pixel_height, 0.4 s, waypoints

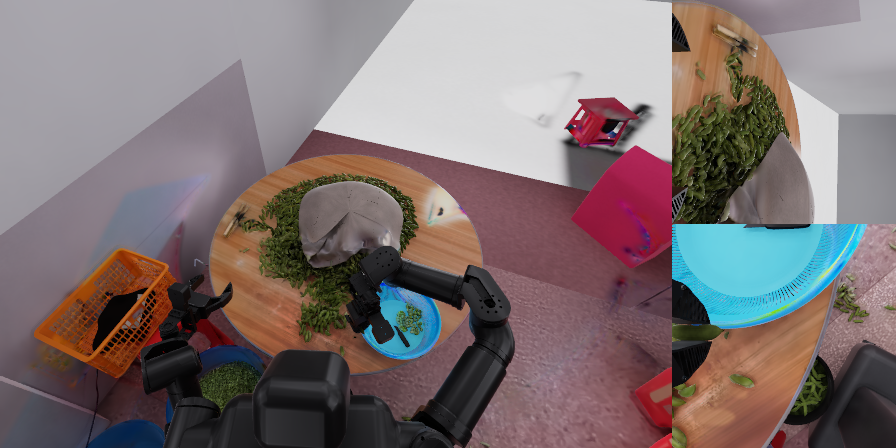R 67 1016 437, 0 100 0, -89 0 -45, 13. L -387 919 562, 27 25 93, 96 1 -28, 94. Camera 1147, -1 76 65, 100 1 0

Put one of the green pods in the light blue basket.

R384327077501501500497
